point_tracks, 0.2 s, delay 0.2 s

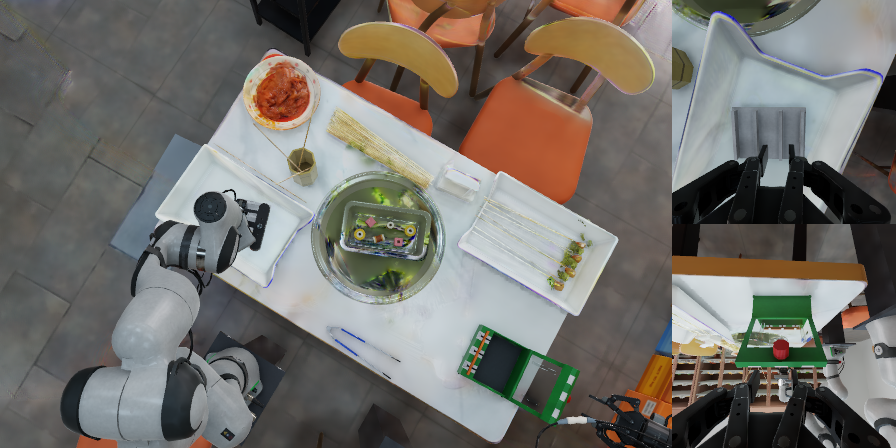R 628 453 1214, -80 -35 48, -45 88 -12, 45. L -266 11 1382, 0 14 99, -22 97 -13, 30. Camera 1475, 0 -14 -99
0: (643.0, 433.6, 1.156)
1: (594.5, 394.7, 1.218)
2: (584.3, 419.0, 1.210)
10: (232.7, 221.9, 1.263)
11: (239.6, 236.4, 1.378)
12: (244.0, 219.2, 1.385)

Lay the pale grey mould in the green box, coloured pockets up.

0: (642.6, 433.6, 1.157)
1: (594.1, 394.8, 1.218)
2: (584.0, 418.9, 1.210)
10: (234.9, 223.5, 1.289)
11: (241.5, 237.6, 1.404)
12: (245.9, 220.7, 1.411)
